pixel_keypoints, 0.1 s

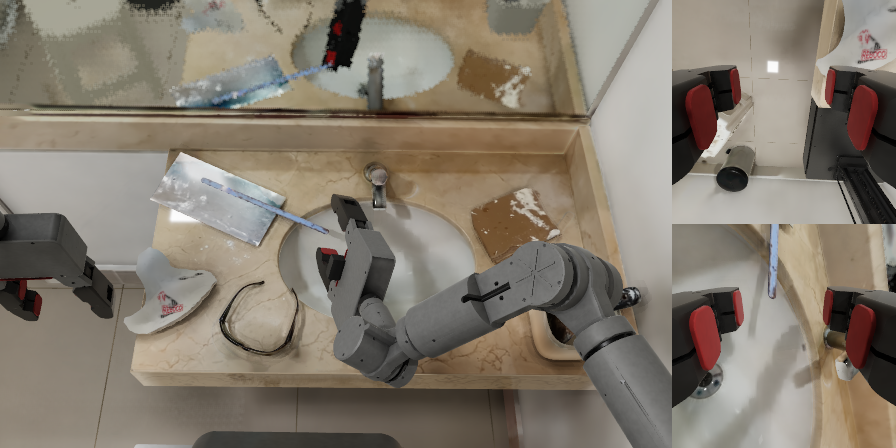R -4 10 1290, -21 -43 88, 27 -89 -38, 106. L -463 144 1088, -1 48 88, 100 1 1, 106. Camera 1155, 1 -48 -88

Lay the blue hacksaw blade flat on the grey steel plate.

R515551499494547498509470500 L208581500272624500199622500
